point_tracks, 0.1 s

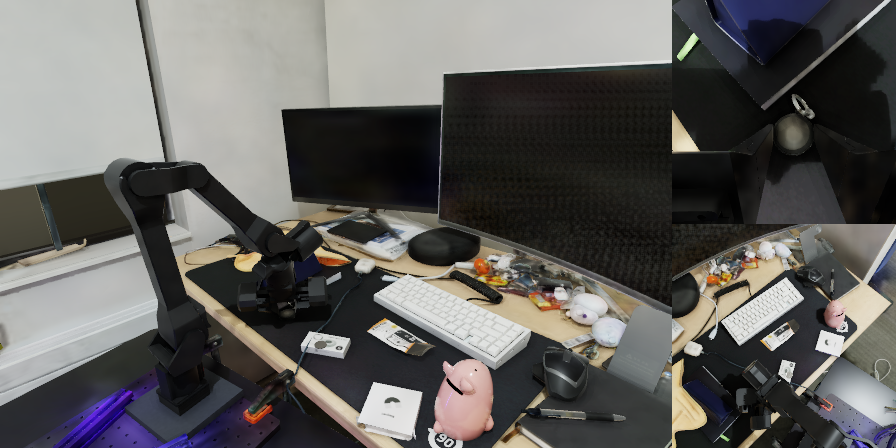R -111 195 926, 2 66 75, 100 -7 4, 36. Camera 508, -5 -94 -33
0: (280.4, 281.2, 0.835)
1: (274.3, 311.6, 0.925)
2: (299.1, 309.8, 0.927)

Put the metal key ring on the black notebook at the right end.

0: (280.1, 279.0, 0.833)
1: (275.7, 309.5, 0.923)
2: (297.2, 307.9, 0.925)
